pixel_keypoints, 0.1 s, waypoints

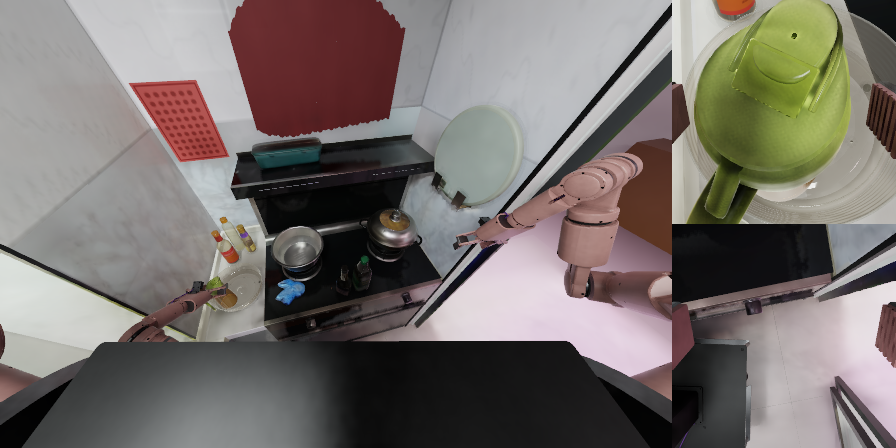R 438 76 626, 0 44 90, 100 -4 2, 81. L -492 255 774, -4 -2 100, 100 -4 4, 80. Base. Camera 904, 0 -69 -72

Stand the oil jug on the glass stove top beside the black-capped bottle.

R658512500616535500646533500 L361610500389592499374593501 B500500500
